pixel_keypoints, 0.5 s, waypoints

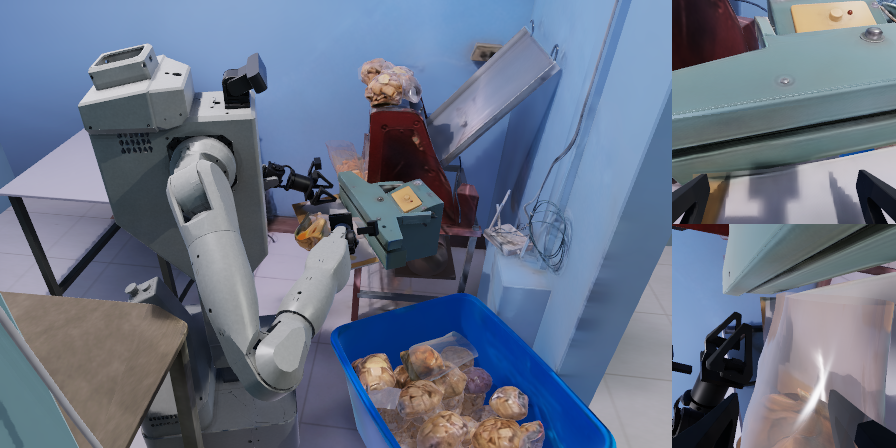R 21 6 1525, 2 -22 98, 14 97 21, 56. L -15 -110 1721, 92 25 31, 12 58 -81, 89. Camera 952, 0 -83 -56

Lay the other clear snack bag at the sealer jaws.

R507518500505483499509522501
